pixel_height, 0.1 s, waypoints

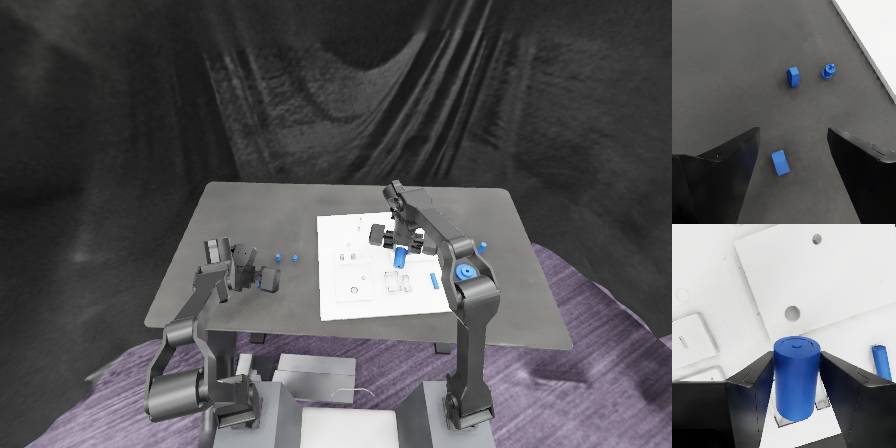R 179 759 495, 7 99 9, 97 -4 -26, 31. L -237 769 435, 24 77 59, 96 -10 -27, 51. Camera 844, -2 78 62, 100 2 0

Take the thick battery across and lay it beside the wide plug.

R392245092505509500494 L260272075500500500501
